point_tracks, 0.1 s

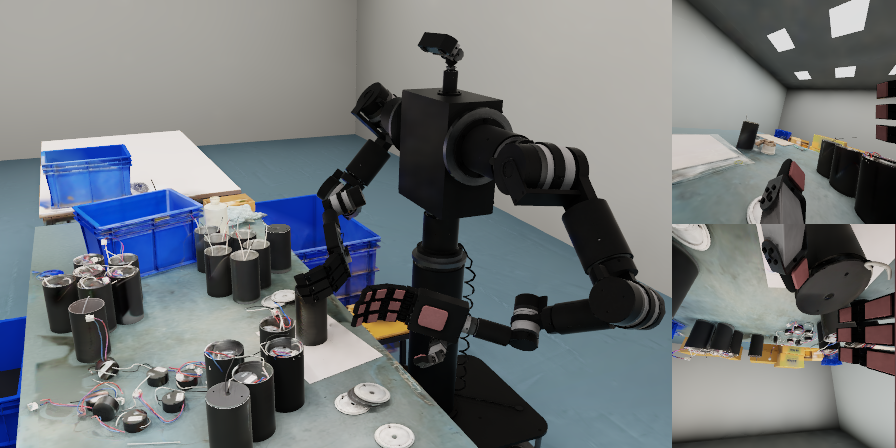R -84 172 1810, -5 100 -3, -43 -4 -90, 88, tips -33 90 159, 5 182 205, 0 206 180, 2 226 150. L 177 295 1460, -73 68 -3, 59 65 49, 122, tips -34 -91 164, 70 -223 214, 66 -250 188, 61 -267 155. Camera 960, 0 -94 -34
0: (309.6, 241.6, 1.813)
1: (316.0, 281.3, 1.858)
2: (298.7, 282.8, 1.761)
3: (-0.033, 0.090, 0.159)
4: (0.005, 0.182, 0.205)
5: (0.000, 0.206, 0.180)
6: (0.002, 0.226, 0.150)
10: (446.2, 312.9, 1.463)
11: (425.1, 363.2, 1.495)
12: (393.8, 330.7, 1.425)
13: (-0.034, -0.091, 0.164)
14: (0.070, -0.223, 0.214)
15: (0.066, -0.250, 0.188)
16: (0.061, -0.267, 0.155)

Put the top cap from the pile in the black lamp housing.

0: (309.6, 241.6, 1.813)
1: (316.0, 281.3, 1.858)
2: (298.8, 282.8, 1.762)
3: (-0.033, 0.089, 0.160)
6: (0.003, 0.226, 0.151)
